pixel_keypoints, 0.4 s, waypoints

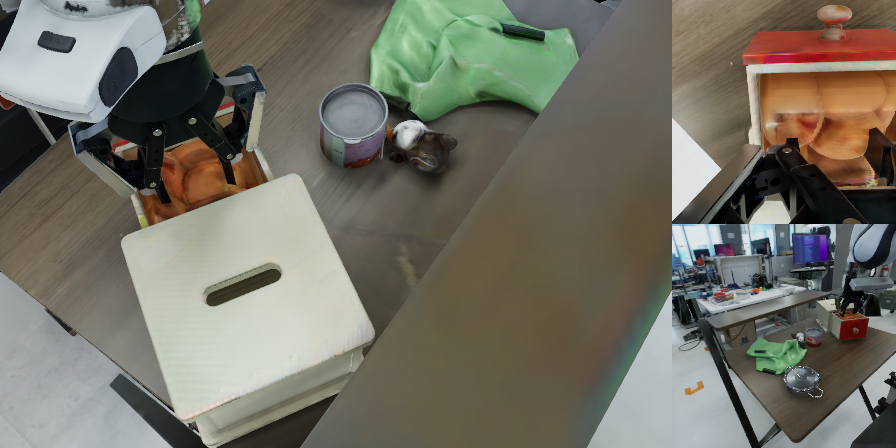R -115 -32 544, 5 55 83, 92 -36 18, 49. Camera 562, 0 -45 -89

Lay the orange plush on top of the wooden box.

R343344459353469495387449482
